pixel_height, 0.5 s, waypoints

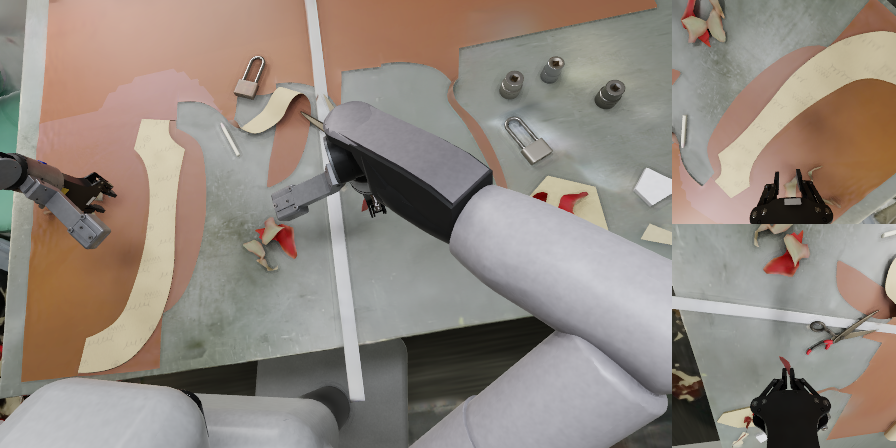R -30 734 267, 4 99 14, -23 -13 96, 4. L -568 782 301, 2 99 13, -69 11 -72, 30. Camera 852, -12 95 29, 99 13 0

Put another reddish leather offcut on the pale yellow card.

R490178124513474495496 L167219059494539505500
